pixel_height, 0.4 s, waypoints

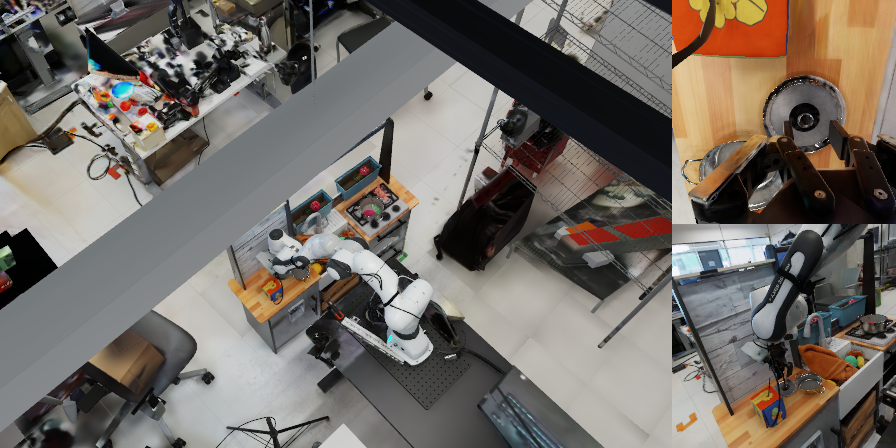R -259 2944 1495, 0 100 0, -67 0 75, 42. Camera 3153, 1 86 51, 100 -1 0

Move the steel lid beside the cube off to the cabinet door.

R282270172500500500501
